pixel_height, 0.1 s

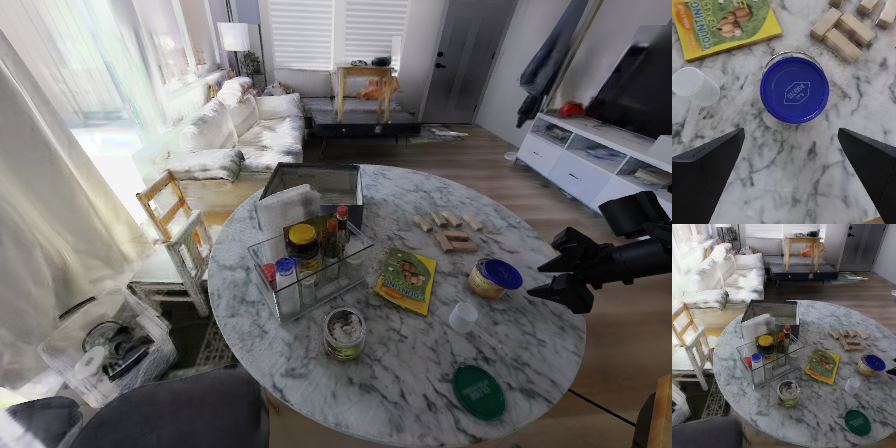R 455 417 352, -39 83 39, 70 -1 71, 86. Camera 517, 2 62 79, 100 -3 0

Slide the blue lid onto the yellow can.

R539282086500498500500
